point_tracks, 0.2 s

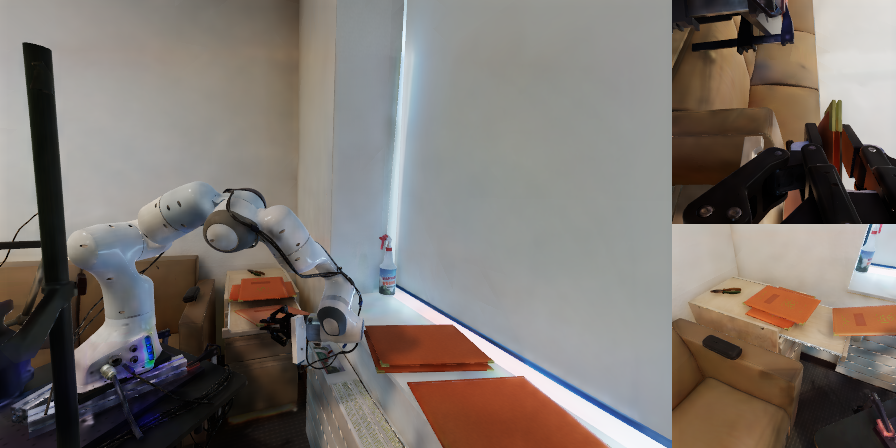R -249 348 955, -96 3 26, -2 -100 5, 17. Camera 546, 3 -99 -11
0: (296.3, 326.7, 0.924)
1: (264.2, 329.9, 0.954)
2: (264.1, 319.1, 0.956)

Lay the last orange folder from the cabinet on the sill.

0: (305.1, 311.7, 0.886)
1: (269.5, 316.1, 0.902)
2: (269.5, 309.7, 0.906)
